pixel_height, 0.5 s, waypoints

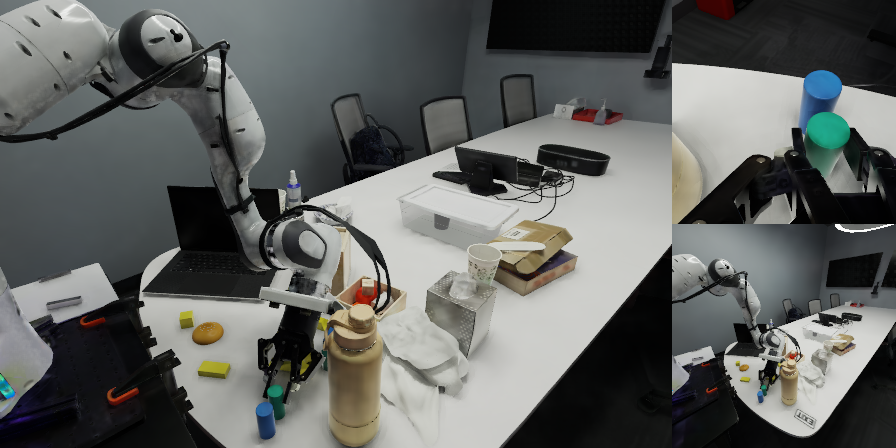R -117 602 512, -27 58 -77, -95 -1 32, 35. Camera 648, -1 44 90, 100 1 0

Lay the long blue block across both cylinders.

R281349119521497494519
